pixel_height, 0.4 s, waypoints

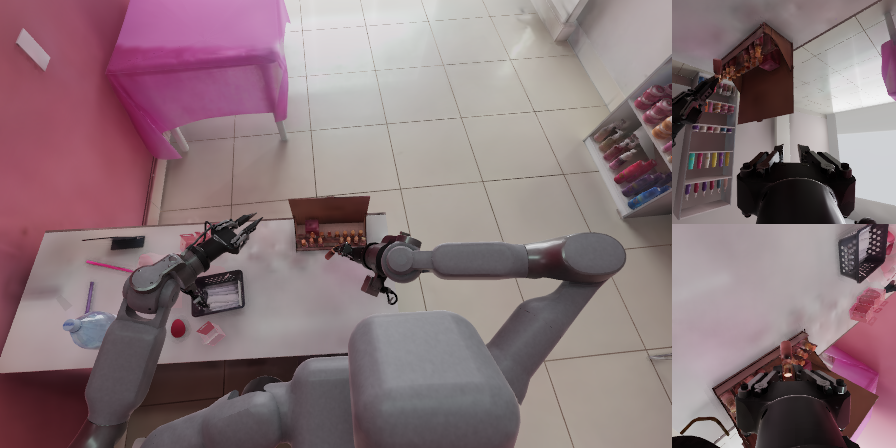R -10 935 353, -51 76 40, -79 -60 14, 14. L -219 767 382, 60 31 74, -77 -2 63, 21. Camera 1045, -1 90 43, 100 1 0

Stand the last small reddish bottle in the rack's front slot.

R331245100529488470486 L257217278500500500499
